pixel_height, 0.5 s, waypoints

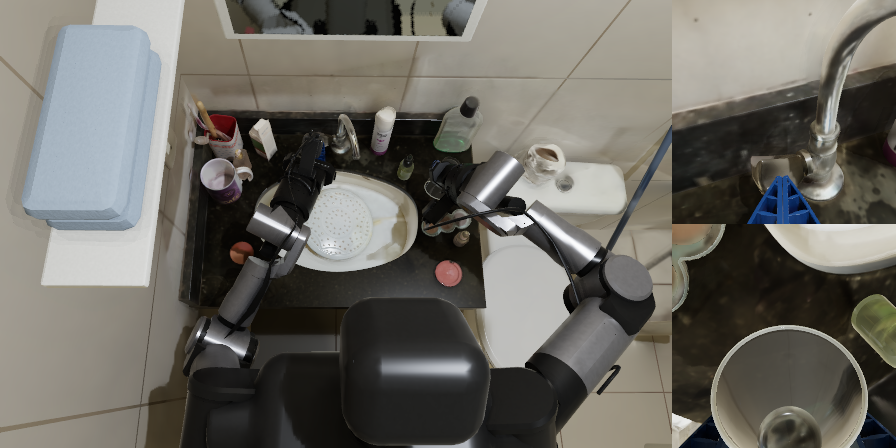R 276 1035 449, -6 90 43, -80 -30 51, 59. L -21 1013 522, 28 35 90, 96 0 -29, 0. Camera 1097, 1 95 31, 100 -2 0

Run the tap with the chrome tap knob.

R403197064502515536459 L321147084500500500500
